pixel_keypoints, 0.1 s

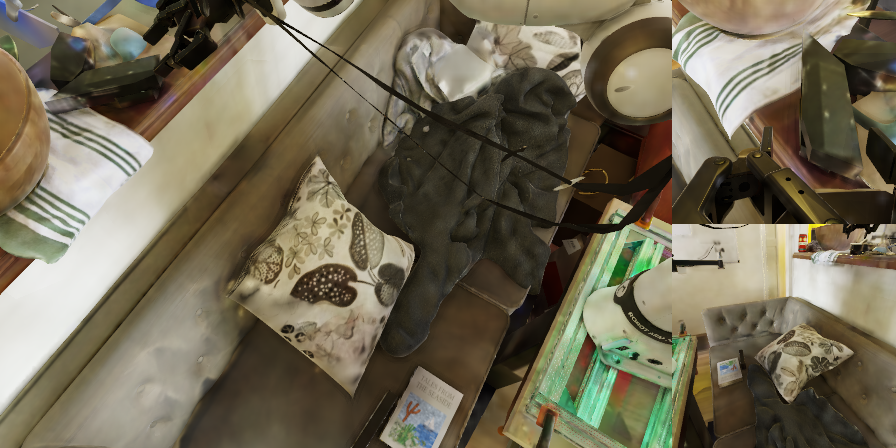R -276 -257 684, -77 54 34, -39 -82 42, 70. Camera 1188, 0 -45 -89

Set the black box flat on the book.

R354183525307288525298233522
